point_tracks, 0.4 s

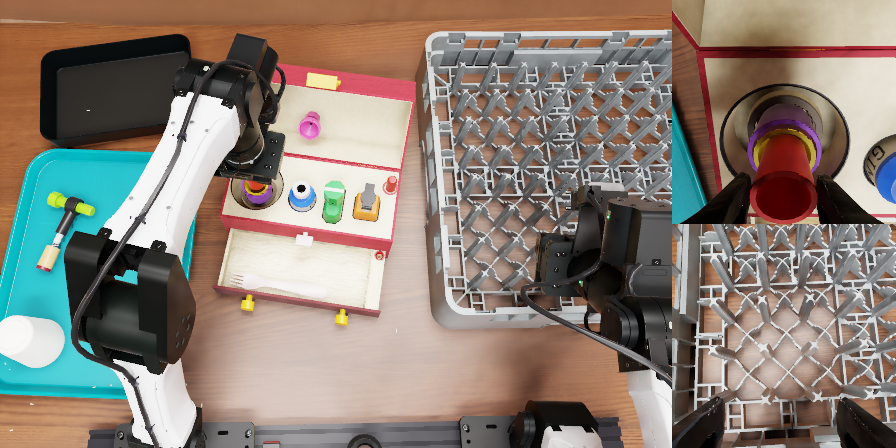R 292 30 725, 2 -26 97, 100 4 -1, 50. L -124 -77 839, 0 27 96, 99 16 -5, 30. Camera 907, 1 -33 -94
0: (603.8, 280.5, 0.609)
1: (535.4, 246.4, 0.725)
2: (589.6, 248.3, 0.725)
10: (239.6, 138.6, 0.724)
11: (269.4, 174.9, 0.838)
12: (236.7, 169.8, 0.840)

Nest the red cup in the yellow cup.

0: (603.7, 280.5, 0.609)
1: (535.0, 246.4, 0.725)
2: (589.8, 248.3, 0.725)
10: (237.6, 143.0, 0.718)
11: (266.8, 175.2, 0.833)
12: (237.7, 170.7, 0.836)
